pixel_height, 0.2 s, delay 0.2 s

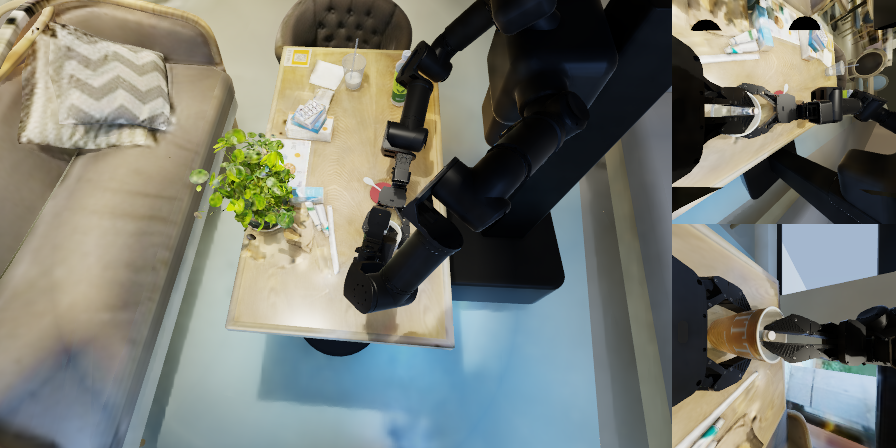R 129 1060 475, -21 38 -90, -98 0 22, 81. L 130 988 494, 23 70 68, 95 0 -32, 15. Camera 1114, -1 89 46, 100 1 0

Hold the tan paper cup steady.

R383247054500500500497 L385230125500500500510
